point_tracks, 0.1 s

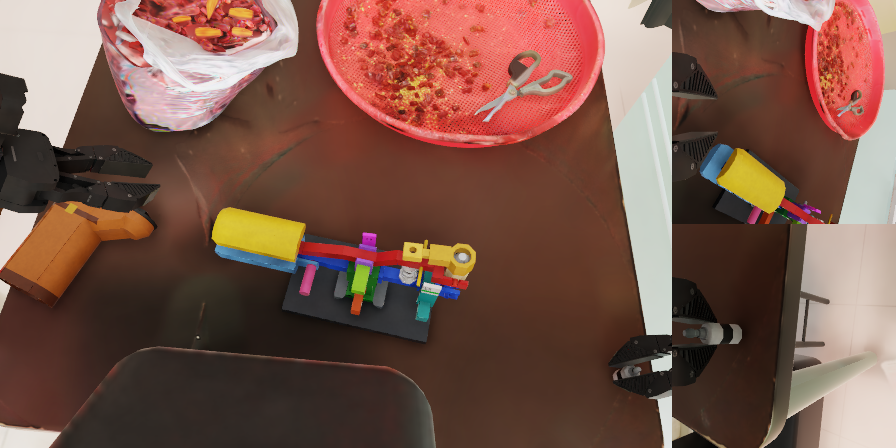R 394 202 764, -51 41 75, 3 89 -46, 19. L -255 -58 743, 70 2 72, 42 80 -43, 32. Camera 819, 0 -45 -89
0: (715.2, 351.6, 0.673)
1: (621.3, 358.0, 0.773)
2: (629.1, 387.2, 0.755)
10: (47.6, 172.9, 0.657)
11: (149.5, 195.8, 0.732)
12: (138.8, 165.5, 0.754)

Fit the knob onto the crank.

0: (722.6, 345.7, 0.648)
1: (623.2, 356.8, 0.743)
2: (628.8, 377.6, 0.730)
10: (58.1, 186.4, 0.659)
11: (162.1, 210.4, 0.722)
12: (151.9, 177.1, 0.751)
